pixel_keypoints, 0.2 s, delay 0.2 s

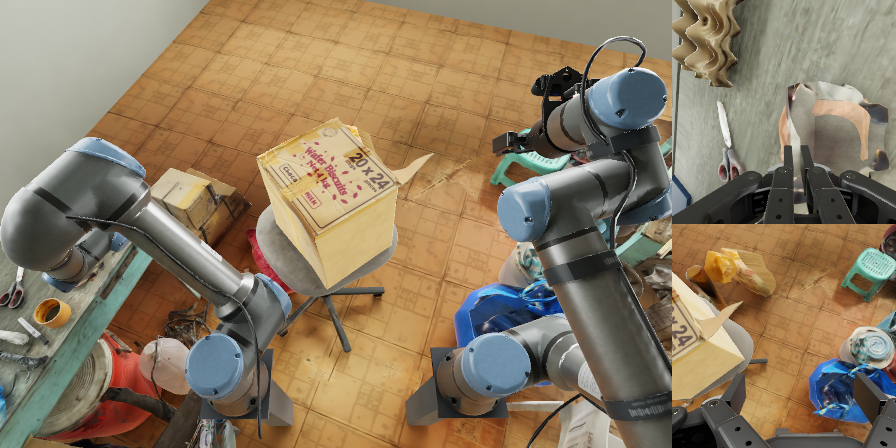R 370 -144 806, 1 4 100, 100 0 -1, 87. L -811 72 1234, -52 44 73, 85 25 46, 8. Camera 1173, -2 -50 -86

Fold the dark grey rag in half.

L255515515251538509245536511
